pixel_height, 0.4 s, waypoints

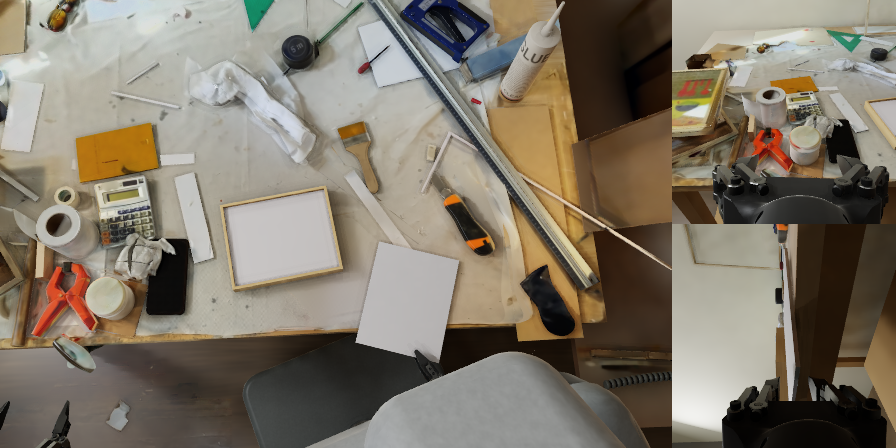R 156 1191 86, -57 2 82, 1 100 -2, 34. L -447 955 -2, -1 57 82, 100 0 1, 89. Camera 1193, 0 96 28, 100 0 0

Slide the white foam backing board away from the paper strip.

R416353004500500500466
